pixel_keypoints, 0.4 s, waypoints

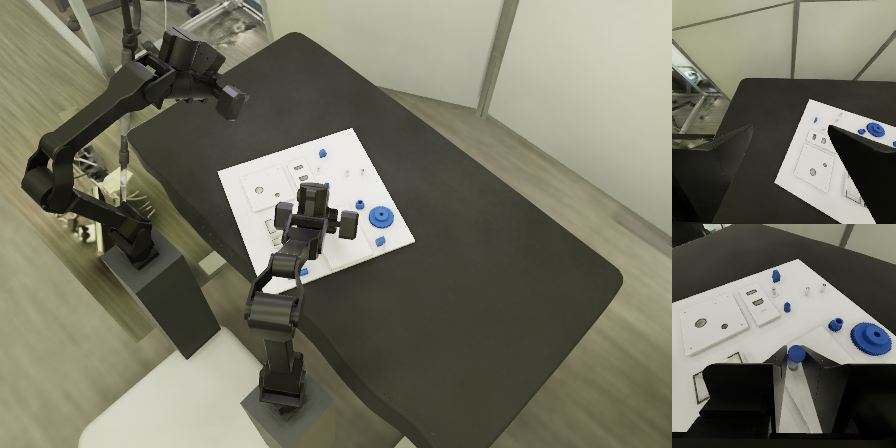R -37 -25 1306, 11 -26 96, 99 13 -7, 12. L -229 -299 1204, 53 -18 83, 73 59 -34, 86. Camera 1178, 0 -51 -86

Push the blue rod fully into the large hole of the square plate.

R437440534436437532444437535 L355294500
